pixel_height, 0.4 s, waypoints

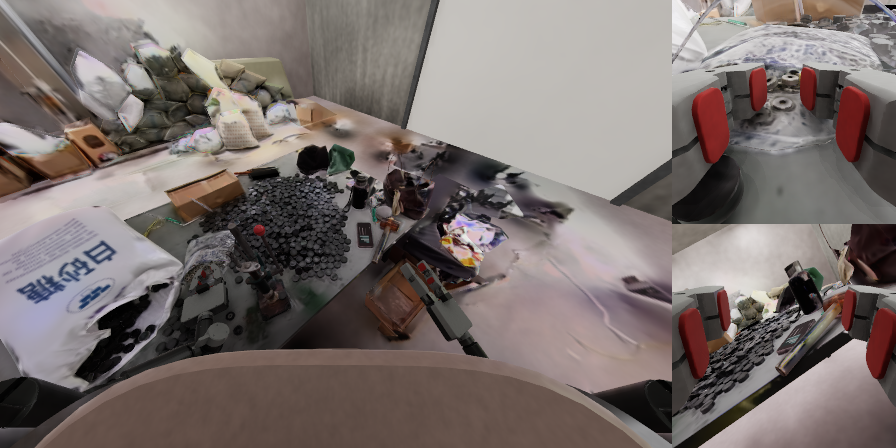R 310 691 378, -39 -10 92, 76 53 38, 106. L -608 800 422, -48 25 84, 87 4 49, 37. Base. Camera 823, -1 75 66, 100 1 0

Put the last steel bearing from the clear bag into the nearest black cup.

R414265132500500500500 L209269019500500500499 B500500500
